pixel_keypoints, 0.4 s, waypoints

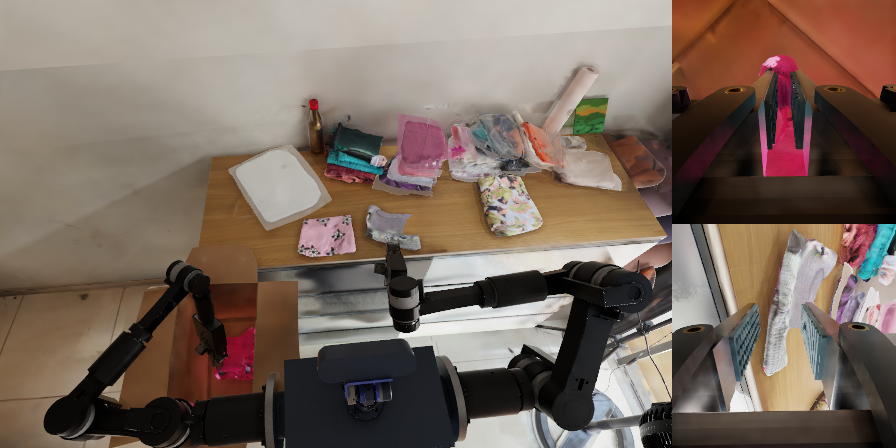R 162 83 1097, 4 -35 93, 1 -93 -36, 31. L -373 437 1149, -5 81 58, -77 -40 49, 9. Camera 1345, -2 -54 -84

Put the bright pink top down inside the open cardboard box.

R558569500553554501554527499 L377673502380706499384711503
